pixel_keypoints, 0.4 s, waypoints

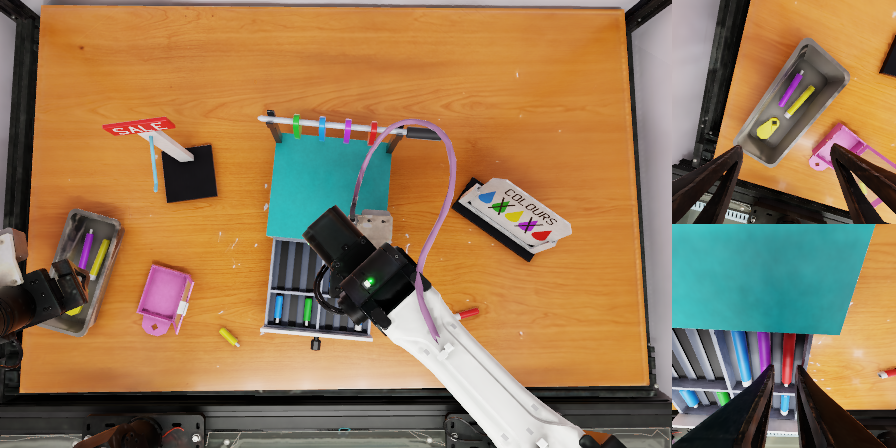R 42 82 672, -2 8 100, 100 8 1, 19. L -425 98 628, -9 -10 99, 93 -38 5, 88. Camera 755, 2 -8 -100

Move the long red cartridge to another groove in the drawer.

R531578530515574525535577524 L163635500254576500184619500
